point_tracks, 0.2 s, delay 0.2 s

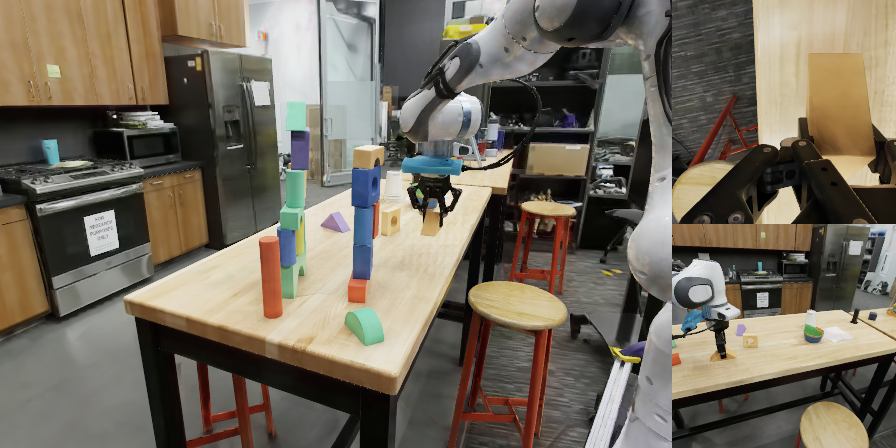R 253 -6 1055, 3 96 28, -90 -10 42, 38. Camera 394, 0 -96 -29
0: (434.8, 176.0, 1.021)
1: (444.3, 222.8, 1.043)
2: (422.0, 220.7, 1.067)

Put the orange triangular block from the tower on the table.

0: (432.6, 194.3, 1.038)
1: (433.4, 239.2, 1.068)
2: (425.9, 238.2, 1.077)
